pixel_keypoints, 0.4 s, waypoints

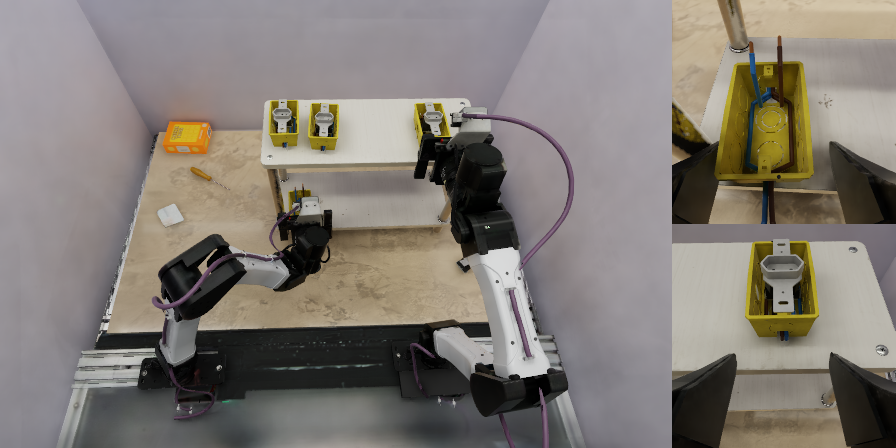R 217 -149 774, -4 -75 66, 100 -2 4, 77. L -88 -19 1033, -12 -76 64, 99 -8 9, 86. Camera 983, 3 -50 -87

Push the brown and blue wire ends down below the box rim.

R618451498580392497628392497 L472541500480488498457491501
